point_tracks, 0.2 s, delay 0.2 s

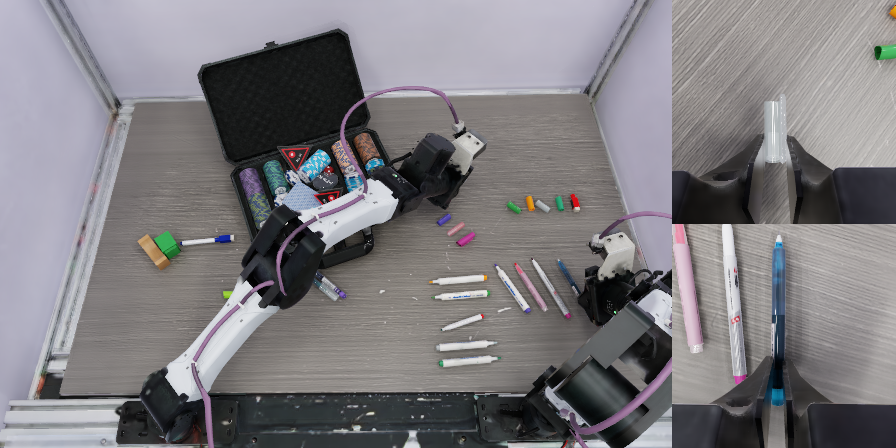R 458 136 963, -16 -22 96, 96 -27 10, 9. L 242 -75 1089, 66 -18 73, 63 65 -42, 13. Camera 951, -3 -50 -86
0: (631.1, 324.1, 0.847)
1: (578.2, 300.1, 0.961)
2: (592.5, 295.7, 0.964)
10: (421.1, 195.8, 1.001)
11: (458.5, 192.8, 1.082)
12: (446.7, 182.9, 1.096)

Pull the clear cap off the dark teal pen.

0: (626.0, 329.6, 0.862)
1: (576.0, 304.2, 0.976)
2: (585.7, 301.3, 0.978)
10: (418.4, 200.5, 1.021)
11: (451.4, 193.6, 1.107)
12: (444.3, 187.8, 1.114)
